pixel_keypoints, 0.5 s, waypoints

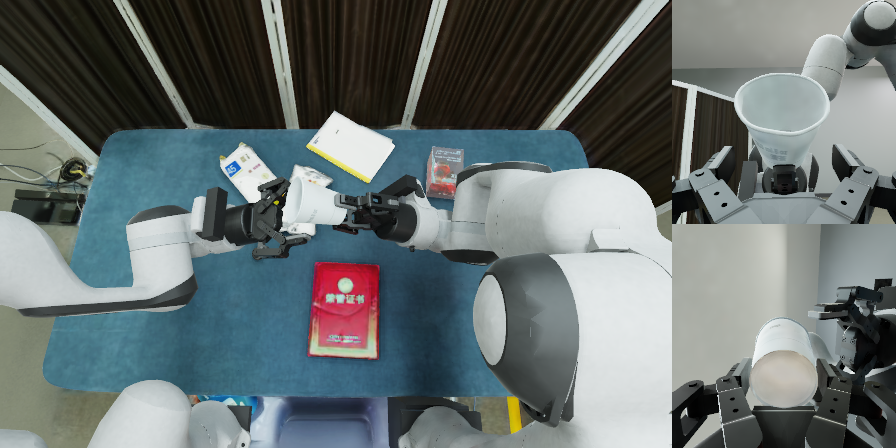R -5 -26 614, -87 -16 -47, -50 33 80, 57. L -52 -21 625, 90 -17 -40, 2 93 -36, 85. Camera 902, -1 -36 -93

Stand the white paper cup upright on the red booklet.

R553496499510464495486490502 L428495483486511488485442478
